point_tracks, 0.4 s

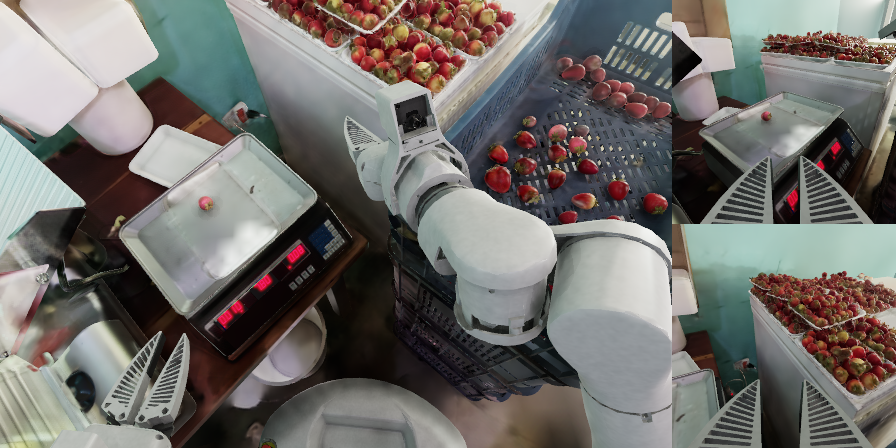R 45 -148 550, -22 -55 80, 94 -34 3, 41. L -234 171 544, 10 -66 74, 99 6 -9, 27. Camera 767, -9 -41 -91
0: (397.1, 154.2, 0.454)
1: (347.7, 127.1, 0.550)
2: (387.7, 113.1, 0.551)
10: (127.4, 436.3, 0.455)
11: (186.2, 346.5, 0.542)
12: (154.4, 343.8, 0.546)

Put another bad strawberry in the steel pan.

0: (489.9, 132.4, 0.436)
1: (430.0, 105.0, 0.534)
2: (474.4, 94.2, 0.532)
10: (127.5, 436.1, 0.455)
11: (186.7, 346.5, 0.542)
12: (154.2, 343.7, 0.546)
